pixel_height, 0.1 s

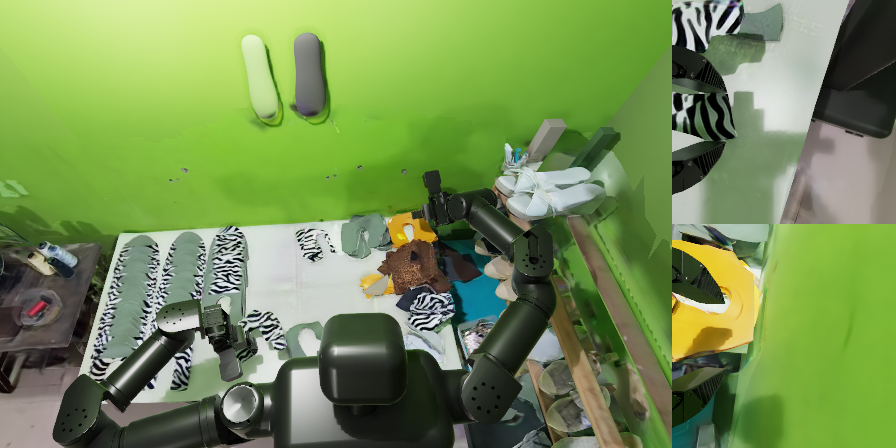R 317 1102 744, -2 86 50, 98 -8 19, 68. L -290 1159 266, 10 99 -8, -94 7 -34, 53. Camera 1233, -1 84 54, 100 1 0

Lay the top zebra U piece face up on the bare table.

R426213131500500500501 L238365080502503506487
